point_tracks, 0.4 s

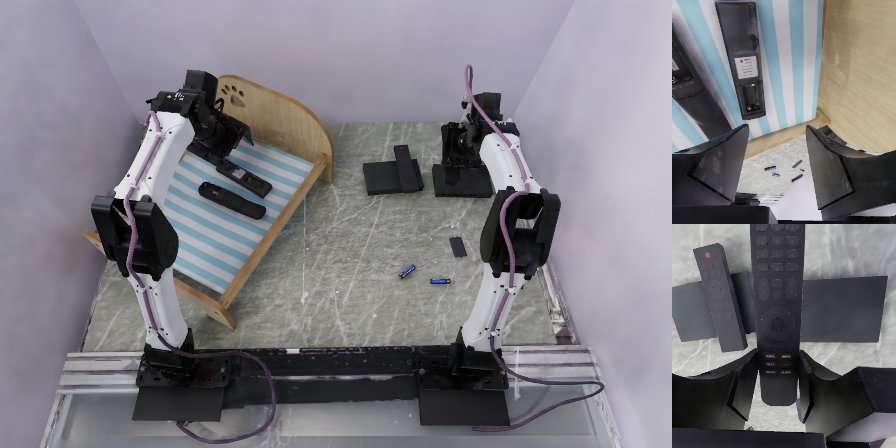R 300 -160 1051, -6 -8 99, 99 11 7, 39. L -227 -168 963, 9 8 99, 49 -87 3, 60. Camera 958, 2 -50 -86
0: (470.1, 158.7, 0.931)
1: (441.0, 160.9, 1.049)
2: (463.1, 163.7, 1.053)
10: (221.4, 138.5, 0.844)
11: (248.7, 138.5, 0.964)
12: (231.9, 168.0, 0.962)

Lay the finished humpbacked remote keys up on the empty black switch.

0: (473.0, 166.2, 0.964)
1: (454.0, 172.9, 1.084)
2: (461.5, 173.1, 1.084)
10: (226.9, 134.9, 0.877)
11: (243.0, 147.2, 1.003)
12: (222.5, 171.2, 0.978)
